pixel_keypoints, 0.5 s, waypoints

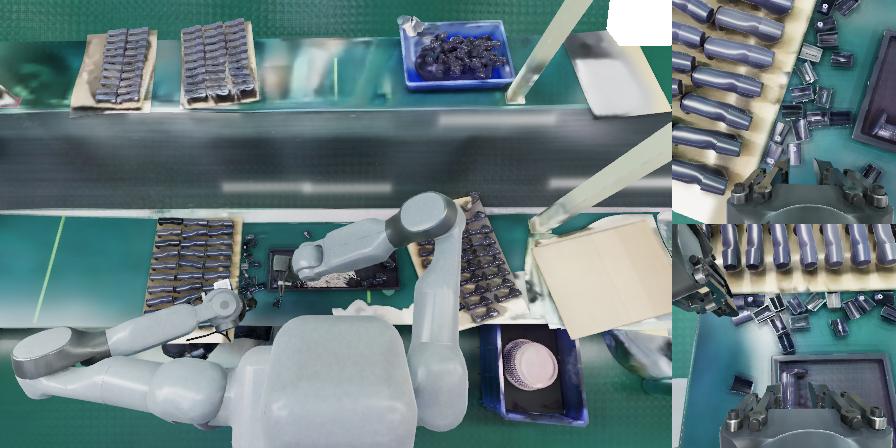R -191 188 1231, -41 31 86, -1 -94 34, 30. L -292 261 1210, -4 16 99, 94 -32 9, 28. Camera 1285, -1 -33 -94

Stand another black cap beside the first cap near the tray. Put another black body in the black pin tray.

R454574499443597498444571501 L403626498416620498405626499
